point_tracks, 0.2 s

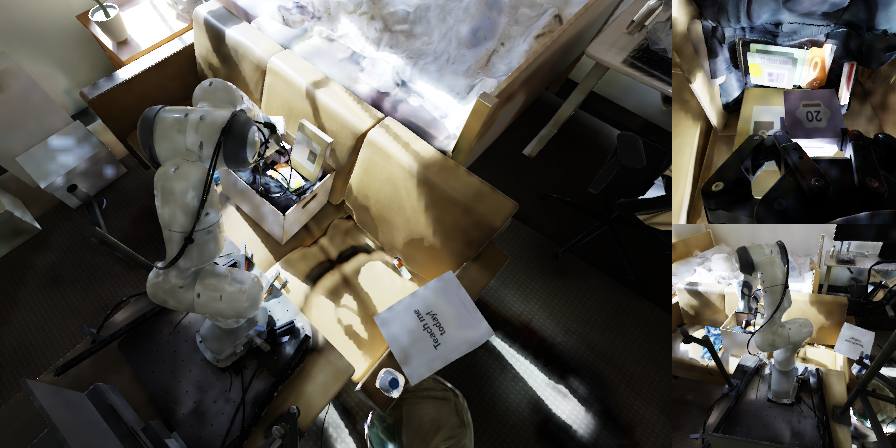R -221 -281 1287, 18 17 97, -78 -58 25, 51. Camera 1056, 0 -45 -89
0: (267.5, 138.6, 1.171)
1: (285.9, 156.5, 1.278)
2: (272.5, 146.9, 1.296)

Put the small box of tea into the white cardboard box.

0: (265.5, 143.1, 1.244)
1: (283.7, 159.6, 1.350)
2: (271.4, 150.4, 1.369)
